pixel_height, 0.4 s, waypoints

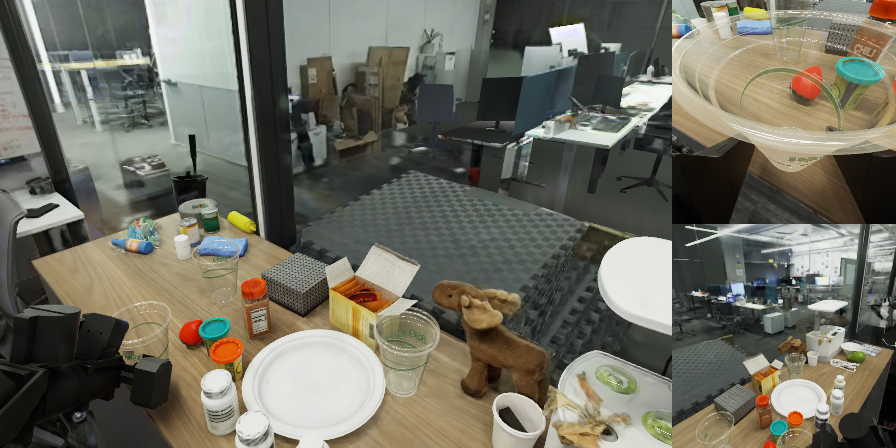R -308 474 482, 25 50 83, 96 0 -28, 62. Camera 510, 0 44 90, 100 1 0

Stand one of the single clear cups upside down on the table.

R140311098499493489499
